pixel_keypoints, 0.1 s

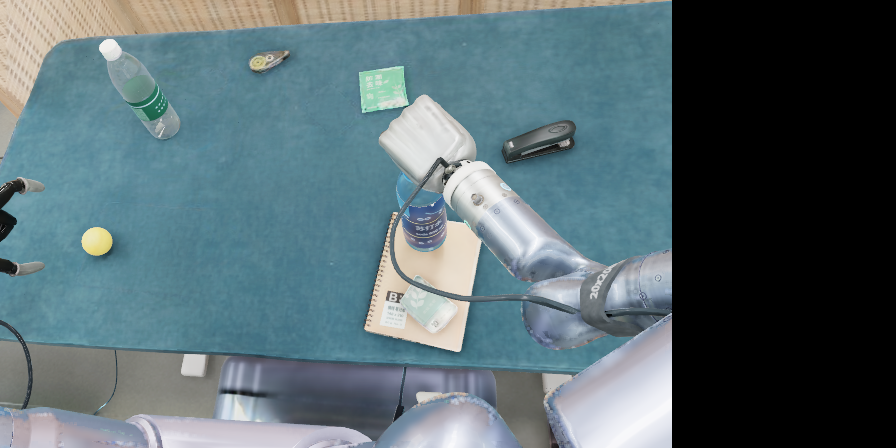R 109 -76 724, 2 31 95, -69 -68 24, 39, tips -21 96 115, -37 134 134, -33 84 76, -47 88 63, -61 83 52. L -422 6 784, 64 -2 77, 4 -100 -6, 96, tips 5 77 133, 17 163 142, 24 80 83, 42 84 81, 55 82 65. Camera 858, -16 -45 -88

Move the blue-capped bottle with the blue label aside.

R573311511569390516558376503i500500500
